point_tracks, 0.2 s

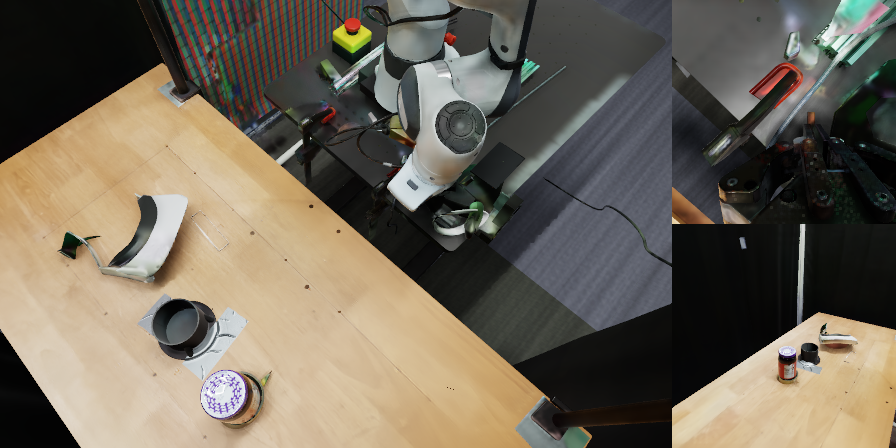R 169 -62 913, 0 21 98, 100 3 -1, 7. Camera 785, 1 -45 -89
0: (427.4, 176.9, 0.796)
1: (409.3, 194.6, 0.913)
2: (422.0, 195.0, 0.913)

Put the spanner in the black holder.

0: (429.3, 170.4, 0.777)
1: (412.2, 189.6, 0.895)
2: (421.8, 189.8, 0.895)
